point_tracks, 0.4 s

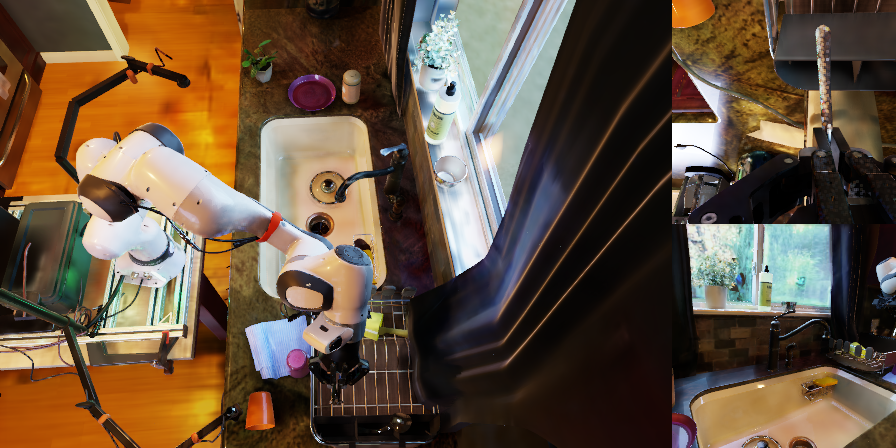R 0 364 936, -8 90 43, 100 8 3, 7. Camera 1284, 2 -46 -89
0: (340.9, 348.5, 0.884)
1: (329.8, 390.8, 0.936)
2: (342.2, 391.6, 0.937)

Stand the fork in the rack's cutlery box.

0: (353.5, 371.8, 0.874)
1: (344.4, 416.5, 0.918)
2: (353.7, 416.7, 0.919)
